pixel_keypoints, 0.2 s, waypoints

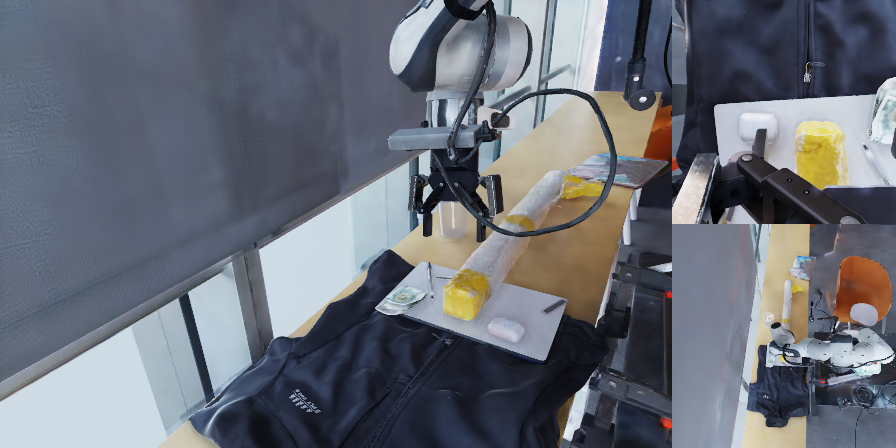R 190 25 708, 2 99 15, -77 -8 64, 87. Camera 514, -7 -91 -41

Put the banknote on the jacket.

R588425534616536565563517563
